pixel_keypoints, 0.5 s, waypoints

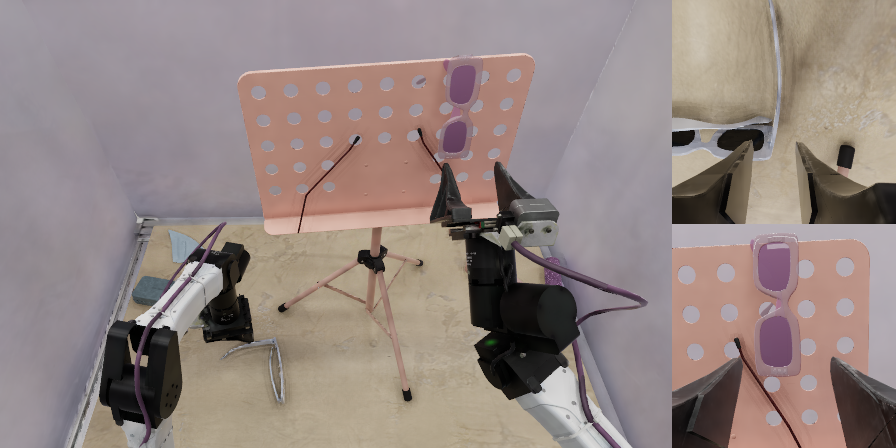R 181 -69 602, -5 -100 7, 100 -5 5, 67. L -201 243 1022, -6 70 71, -27 -70 66, 30. Camera 1017, -1 -65 -76

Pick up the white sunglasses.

R640564508599433512667427507 L406616500409650498412674502
